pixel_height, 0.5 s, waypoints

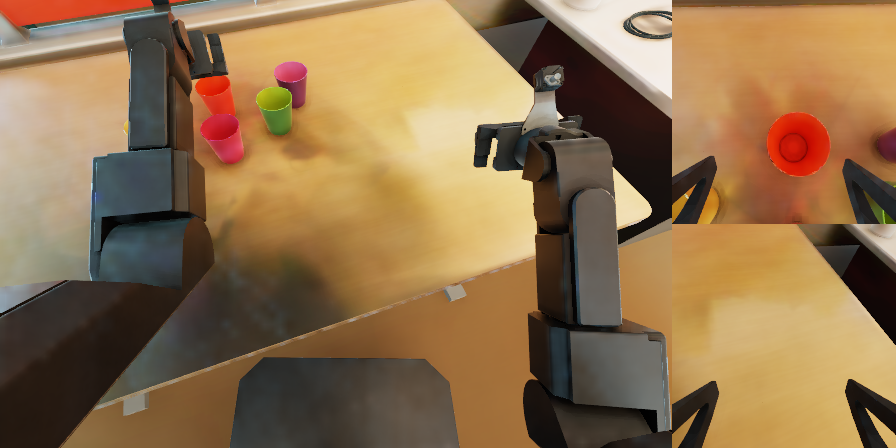R 299 374 385, 9 54 84, 99 -14 -2, 99. L -283 363 552, -17 71 68, 97 0 25, 99. Base. Camera 508, 0 87 49, 100 0 0

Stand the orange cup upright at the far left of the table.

L192069144 B523494489
